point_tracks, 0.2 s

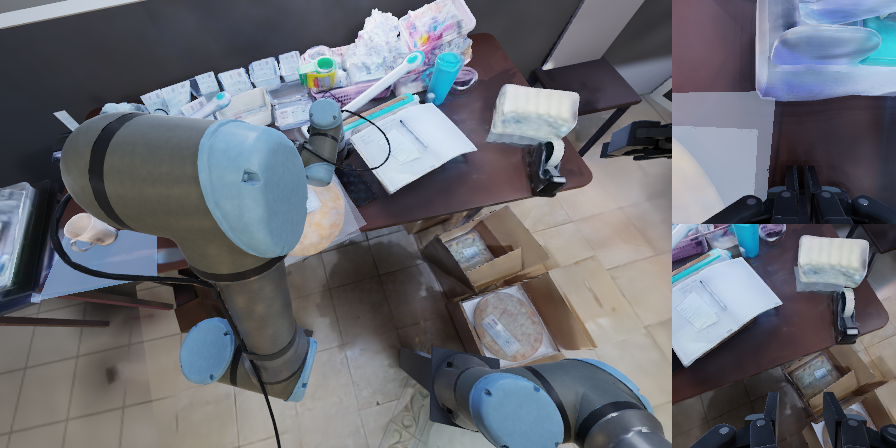R 405 -102 351, 16 -12 98, 98 12 -14, 38. L 10 -206 886, 12 14 98, 86 -51 -3, 9. Camera 749, -8 -39 -92
0: (754.9, 129.4, 0.233)
1: (604.4, 149.2, 0.355)
2: (652.1, 152.4, 0.347)
10: (334.7, 150.6, 0.768)
11: (342.5, 162.9, 0.885)
12: (335.2, 167.3, 0.886)

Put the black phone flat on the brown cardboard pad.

0: (754.6, 129.4, 0.233)
1: (604.2, 149.2, 0.355)
2: (652.1, 152.4, 0.347)
10: (335.3, 150.6, 0.765)
11: (343.0, 163.0, 0.883)
12: (335.7, 167.3, 0.884)
